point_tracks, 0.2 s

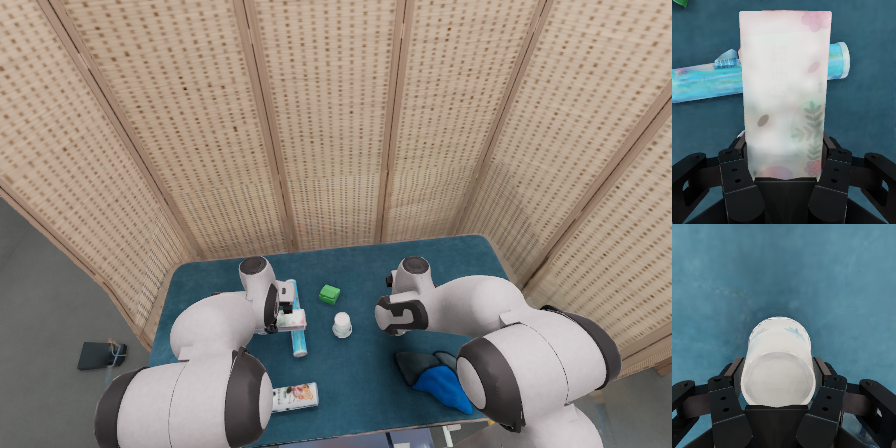R 216 326 1094, 2 67 75, 100 -8 5, 57. L -205 322 1069, 3 66 75, 7 75 -66, 54. Camera 1141, -3 -66 -75
0: (404.3, 302.4, 1.005)
1: (388.1, 320.4, 1.092)
2: (410.3, 318.3, 1.096)
10: (268.0, 303.3, 0.980)
11: (274.0, 331.3, 1.045)
12: (275.3, 310.3, 1.094)

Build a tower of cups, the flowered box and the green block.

0: (391.5, 300.5, 1.015)
1: (376.9, 318.4, 1.103)
2: (399.1, 316.6, 1.105)
10: (268.1, 303.3, 0.980)
11: (274.0, 331.3, 1.045)
12: (275.4, 310.3, 1.094)
